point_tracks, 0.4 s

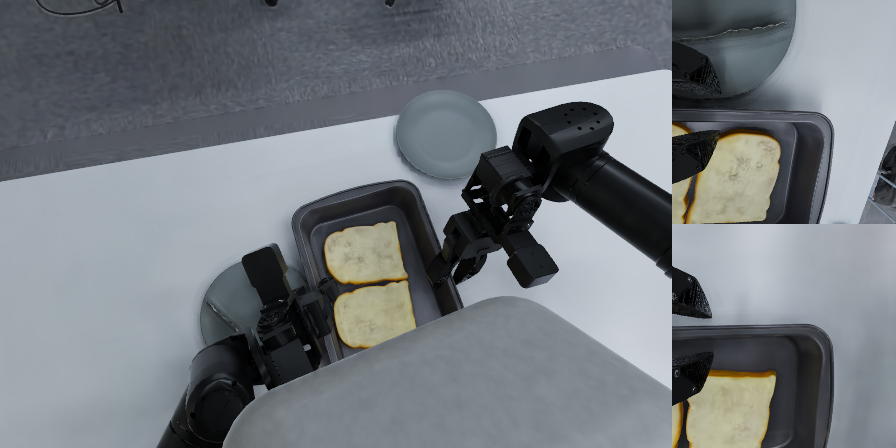R 193 102 834, -16 64 75, -92 17 -34, 33. L -39 110 831, 9 -22 97, 93 -35 -16, 34. Camera 873, 0 -32 -95
0: (471.8, 240.1, 0.743)
1: (459.1, 279.1, 0.843)
2: (433.4, 285.6, 0.825)
10: (302.9, 314.8, 0.715)
11: (327.7, 282.0, 0.827)
12: (299.3, 292.0, 0.836)

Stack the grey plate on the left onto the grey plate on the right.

0: (478.2, 236.6, 0.728)
1: (465.0, 276.7, 0.828)
2: (438.3, 283.5, 0.810)
10: (299.3, 314.0, 0.698)
11: (325.2, 280.7, 0.810)
12: (296.3, 290.9, 0.819)
